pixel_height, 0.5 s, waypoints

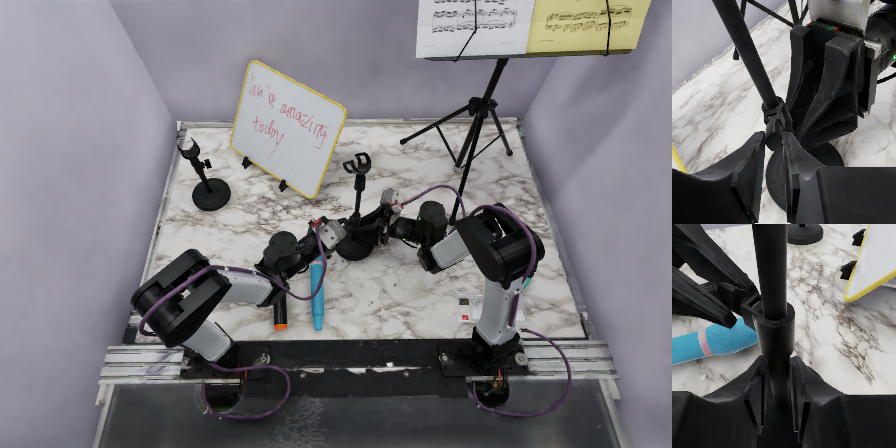R 44 855 483, -97 1 25, 25 1 97, 16. L 15 801 458, 77 -1 64, 62 27 -74, 14. Camera 949, -1 87 50, 100 1 0

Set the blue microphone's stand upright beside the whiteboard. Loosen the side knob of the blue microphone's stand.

R357235067487499494484 L345224150405502424486
